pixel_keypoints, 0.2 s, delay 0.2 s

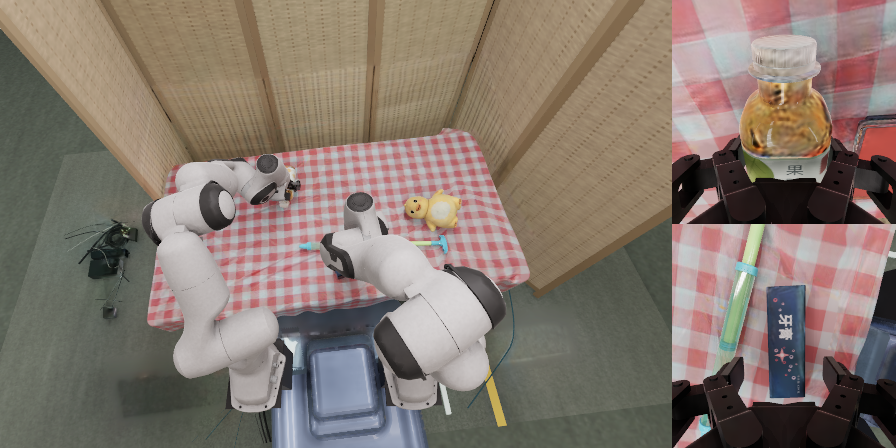R 76 92 1211, 4 46 89, 32 84 -45, 68. L -204 -147 1469, 5 14 99, -100 -5 6, 62. Camera 1245, -2 -48 -88

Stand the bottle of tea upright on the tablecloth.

R521518497516527495524556498 L445436499446447498455448500
